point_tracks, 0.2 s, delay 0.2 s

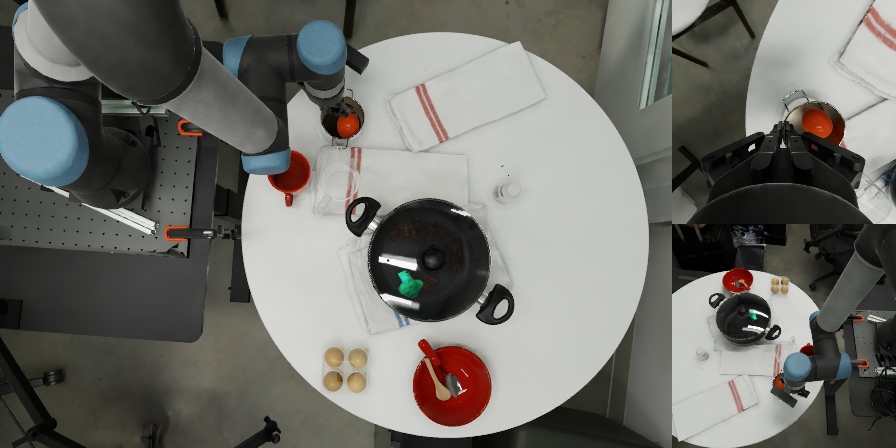R -22 -252 1019, 0 8 100, 81 58 -4, 4. Camera 1058, 0 -8 -100
0: (324.7, 85.5, 0.900)
1: (321.2, 102.9, 1.020)
2: (330.4, 109.5, 1.019)

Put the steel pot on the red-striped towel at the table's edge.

0: (329.7, 81.3, 0.884)
1: (326.4, 100.1, 1.004)
2: (334.1, 105.5, 1.003)
